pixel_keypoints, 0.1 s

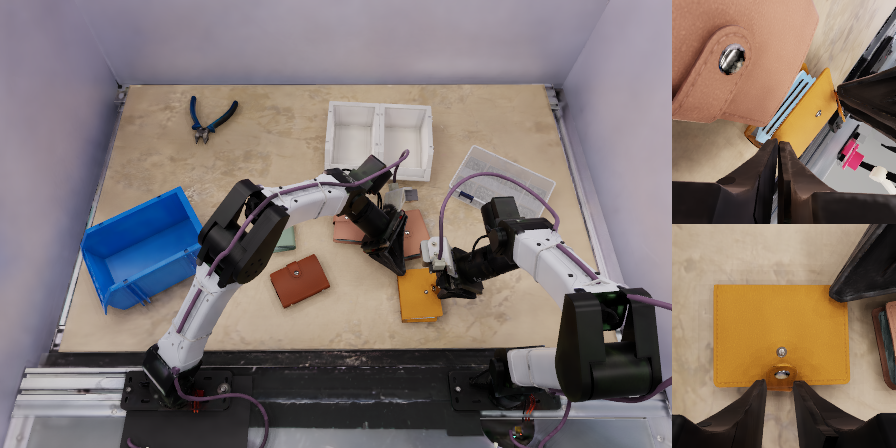R 207 127 966, -68 38 63, -5 -88 47, 19. L 133 89 1005, 70 62 36, 55 -14 -82, 0. Camera 959, 0 -48 -88

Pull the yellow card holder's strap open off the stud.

R654567505601603505600589496 L525512500568565498560566503
